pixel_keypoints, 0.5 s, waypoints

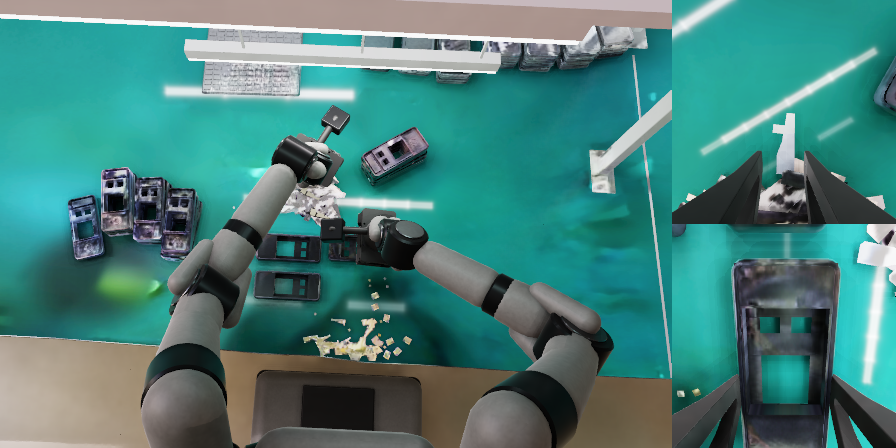R 60 47 1191, -21 28 93, 5 -95 30, 54. L -24 -128 1240, 22 -6 97, 84 52 -16, 26. Camera 1169, 1 -31 -95

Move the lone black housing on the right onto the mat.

R546512503529561503531513502 L475409514501421513480402513
